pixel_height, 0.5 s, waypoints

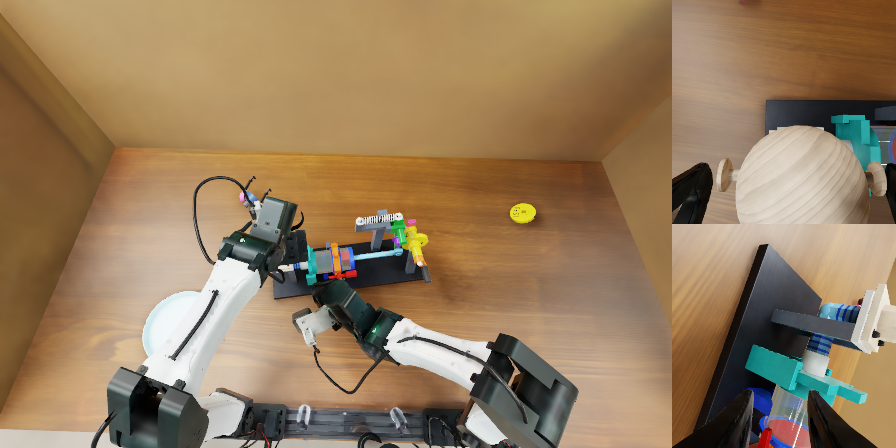R -42 799 260, -52 64 57, -37 -77 53, 32. L -135 714 337, -7 87 48, 99 0 14, 94. Camera 895, 0 87 49, 100 0 0

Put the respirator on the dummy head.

R323288088483510525501 L274228220497516496501
